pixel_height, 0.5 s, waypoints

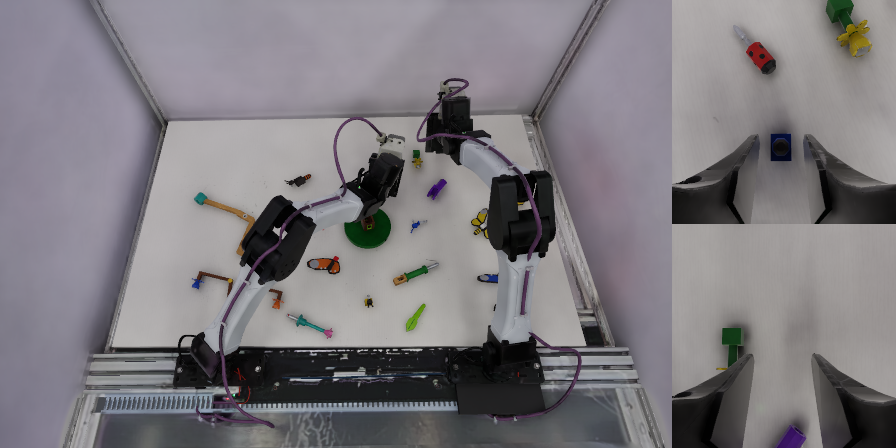R 256 884 731, 2 65 76, 100 -1 -2, 45. L 110 922 643, 28 50 82, 95 -1 -31, 33. Camera 968, -3 88 48, 100 3 0

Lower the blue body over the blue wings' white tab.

R439142085500500500501 L387178047500499500467
